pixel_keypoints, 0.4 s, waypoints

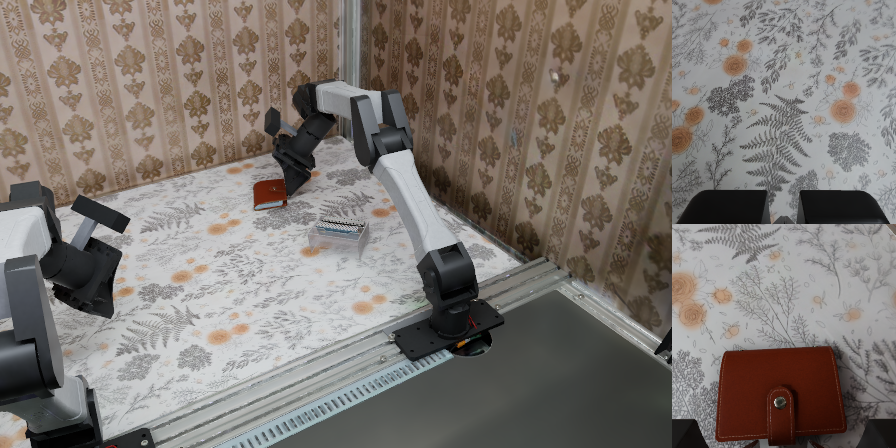R -104 -86 1468, -61 69 38, -8 -53 84, 38. L -356 138 978, 36 36 86, 82 31 -48, 0. Camera 762, 0 -84 -55

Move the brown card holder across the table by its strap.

R486394503456456511456445497 L214602500
